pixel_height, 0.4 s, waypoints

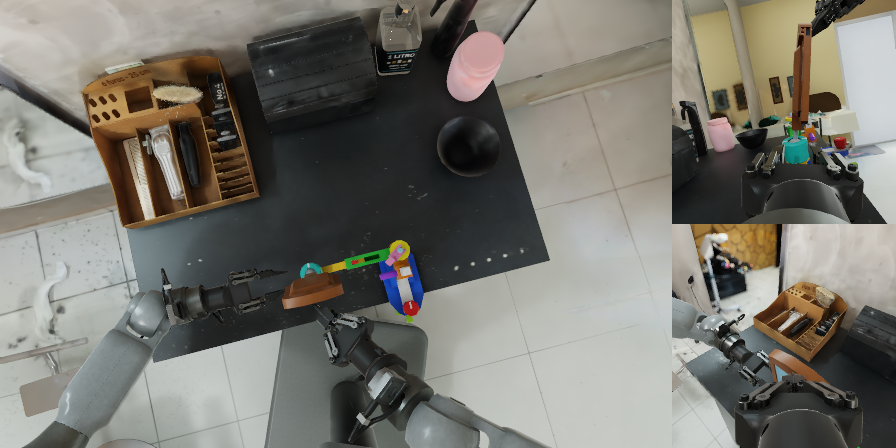R -30 853 -45, -59 62 52, 58 -11 80, 3. L -103 1026 0, 97 1 25, 24 18 -95, 37. Camera 1150, 1 99 12, 100 -1 0

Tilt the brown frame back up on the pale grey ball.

R315304298500500500501 L285281123500500500501
